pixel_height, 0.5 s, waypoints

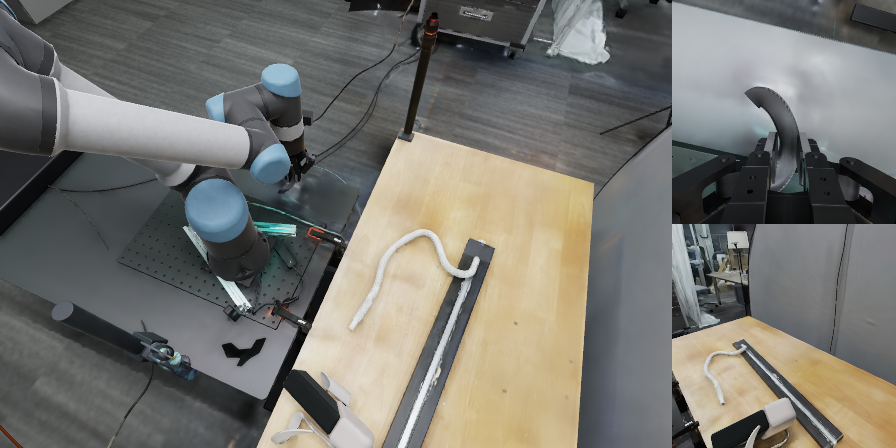R -112 761 606, -1 100 -6, 99 0 -16, 14. Camera 845, 0 86 51, 100 0 0

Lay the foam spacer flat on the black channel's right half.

R351187104500511500486
